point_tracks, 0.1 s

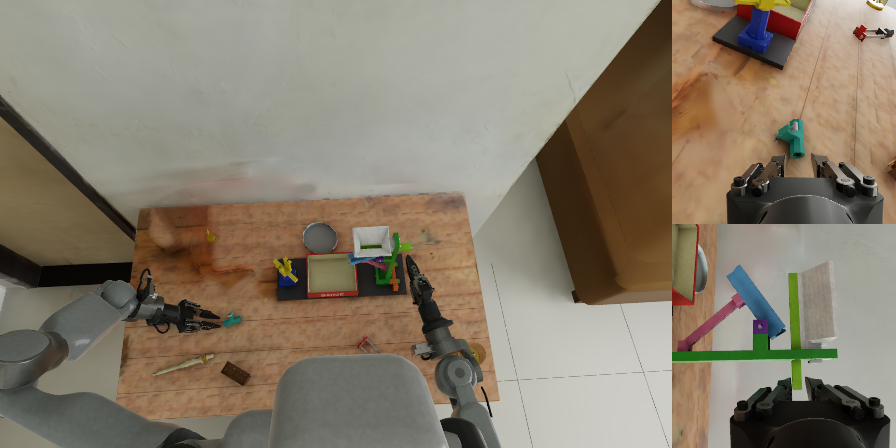R 190 95 1126, -29 -85 43, -1 -45 -89, 19. L -346 284 1243, 74 30 61, 30 66 -69, 30. Camera 1272, 0 -44 -90
0: (425.8, 302.8, 1.073)
1: (407.5, 262.9, 1.143)
2: (409.6, 257.4, 1.108)
10: (177.0, 314.8, 1.170)
11: (217.7, 329.1, 1.226)
12: (215.9, 314.8, 1.261)

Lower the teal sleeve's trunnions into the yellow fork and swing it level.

0: (425.8, 302.8, 1.074)
1: (407.5, 262.9, 1.143)
2: (409.5, 257.4, 1.108)
10: (179.3, 314.9, 1.174)
11: (219.8, 329.0, 1.230)
12: (217.9, 315.0, 1.264)
